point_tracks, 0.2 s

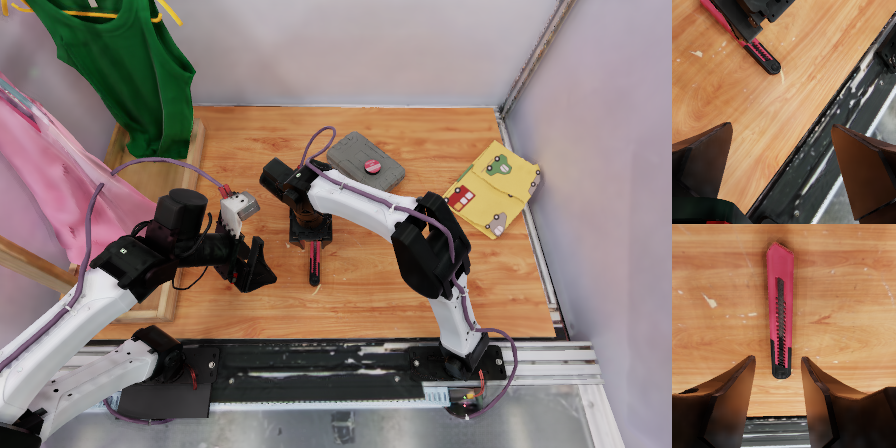R -54 43 856, 1 29 96, 100 -2 0, 41. L -149 79 723, 71 2 70, 63 41 -65, 87. Camera 844, 2 -47 -88
0: (308.6, 228.2, 0.741)
1: (299.6, 242.7, 0.856)
2: (325.9, 242.2, 0.856)
10: (200.9, 267.8, 0.638)
11: (274.4, 277.9, 0.688)
12: (247.1, 251.3, 0.758)

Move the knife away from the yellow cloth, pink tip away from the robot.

0: (308.6, 228.2, 0.741)
1: (299.5, 242.7, 0.856)
2: (325.9, 242.2, 0.856)
10: (201.1, 269.2, 0.641)
11: (274.2, 280.1, 0.690)
12: (247.2, 253.4, 0.760)
